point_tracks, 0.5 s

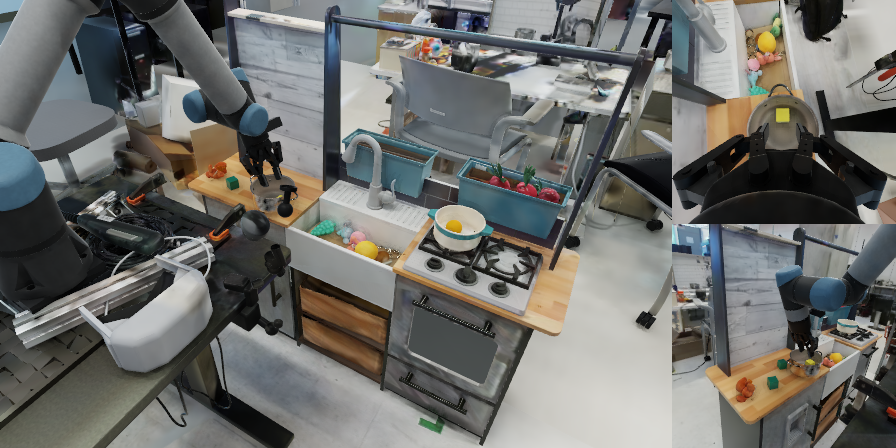R -187 -133 1257, 30 88 36, -64 47 -61, 43. Camera 758, 0 -79 -62
0: (255.2, 137.6, 1.214)
1: (278.7, 173.2, 1.276)
2: (262.5, 182.1, 1.238)

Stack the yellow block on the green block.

0: (258.6, 147.0, 1.223)
1: (281.8, 181.8, 1.286)
2: (265.9, 191.0, 1.247)
